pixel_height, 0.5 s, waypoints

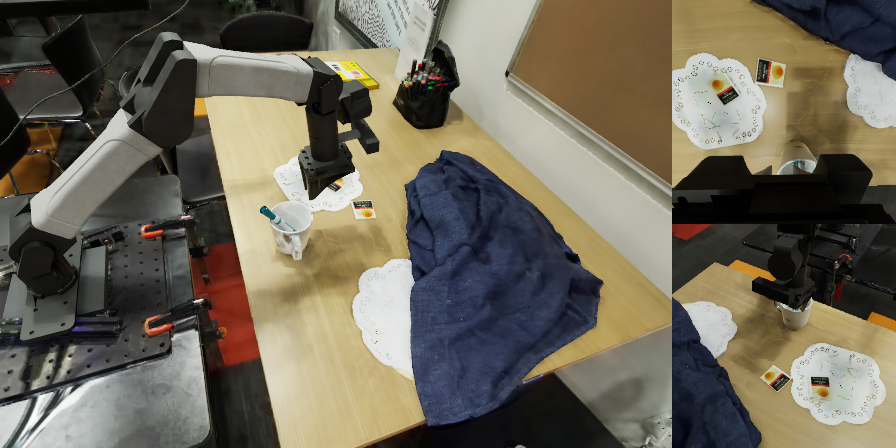R -12 525 598, 14 99 6, 33 1 -95, 32. Camera 650, 6 72 69, 100 -9 0

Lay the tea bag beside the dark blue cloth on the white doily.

R334187093513512455501
